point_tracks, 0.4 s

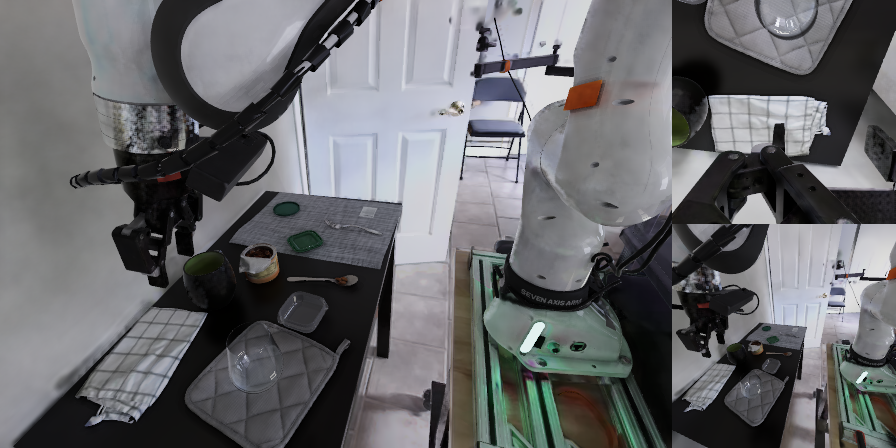R -214 53 445, -14 83 54, -14 52 -84, 58. Camera 555, -5 -84 -54
0: (160.3, 182.3, 0.381)
1: (188.2, 247.4, 0.478)
2: (155.7, 284.6, 0.412)

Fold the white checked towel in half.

0: (120.9, 225.4, 0.406)
1: (154.9, 280.6, 0.500)
2: (123.2, 315.8, 0.442)
